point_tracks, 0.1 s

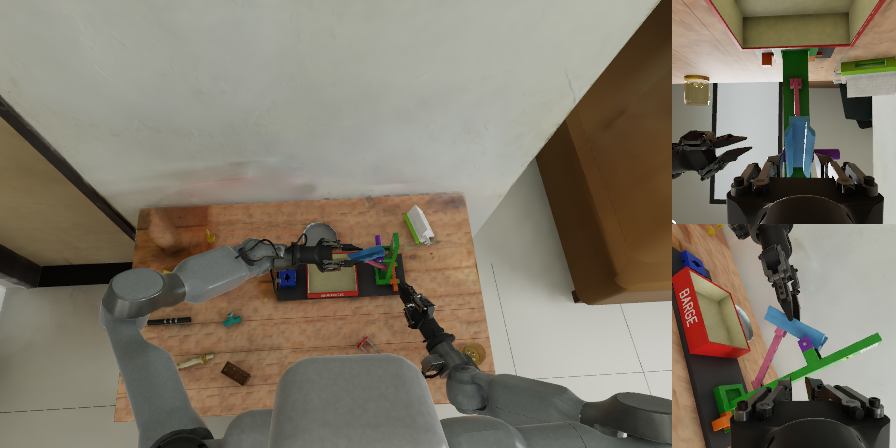R 177 164 1155, -42 -70 58, 33 -71 -62, 19. L 65 87 1184, 99 3 17, -5 -90 44, 37. Camera 1272, 0 -44 -90
0: (425.4, 322.0, 1.086)
1: (398.5, 289.3, 1.167)
2: (404.6, 280.4, 1.143)
10: (316.5, 255.0, 1.164)
11: (358.9, 246.1, 1.197)
12: (360.5, 265.4, 1.171)

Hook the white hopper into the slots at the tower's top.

0: (429.1, 317.2, 1.089)
1: (401.7, 285.6, 1.172)
2: (406.9, 276.6, 1.147)
10: (316.2, 255.0, 1.163)
11: (358.6, 246.3, 1.196)
12: (360.1, 265.3, 1.171)
